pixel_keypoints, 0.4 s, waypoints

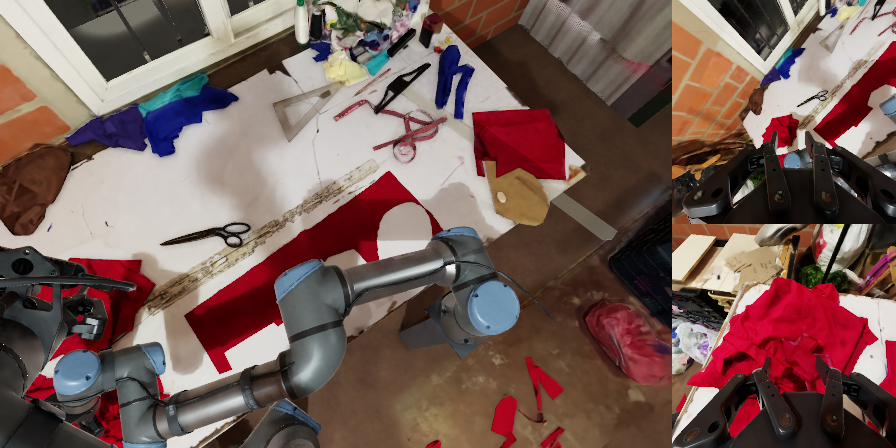R -613 480 922, -39 66 64, -72 -66 24, 69. L -355 86 490, -34 -18 92, 88 28 38, 45. Camera 1112, 0 -34 -94

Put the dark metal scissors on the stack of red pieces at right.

R244762472258818471232765476 L186660500256608502195590498
